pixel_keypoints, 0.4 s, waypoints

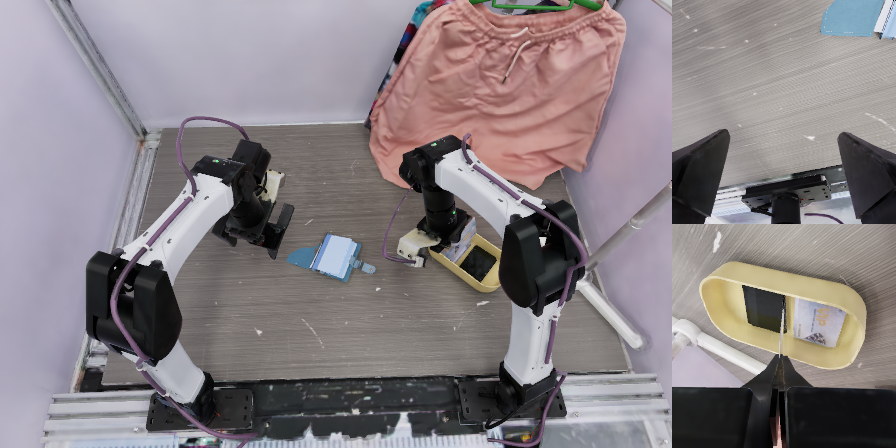R 254 33 888, 26 68 68, -69 -36 62, 0. L -171 45 871, 7 36 93, 95 26 -17, 88. Camera 904, -1 -49 -87

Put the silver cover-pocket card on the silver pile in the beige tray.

R603468536615529528610526524 L403501500444543499395521501
